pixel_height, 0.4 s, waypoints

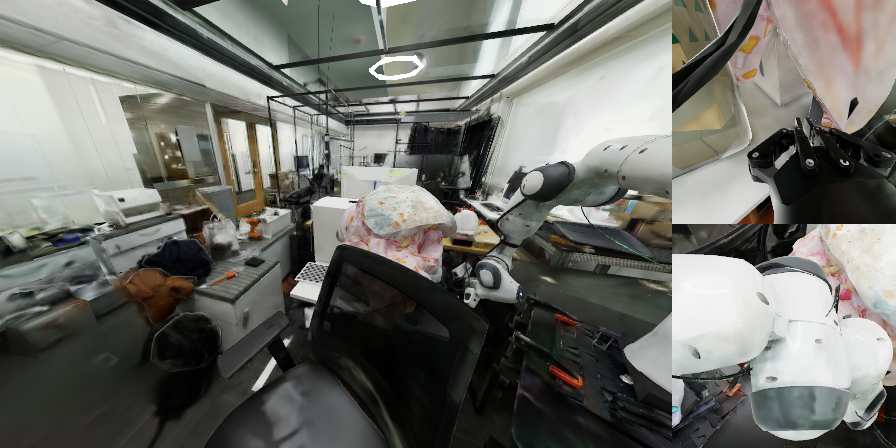R 528 640 841, -54 40 74, 82 2 58, 13. Camera 684, 0 35 94, 100 -1 0

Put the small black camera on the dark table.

R429279029499522497521
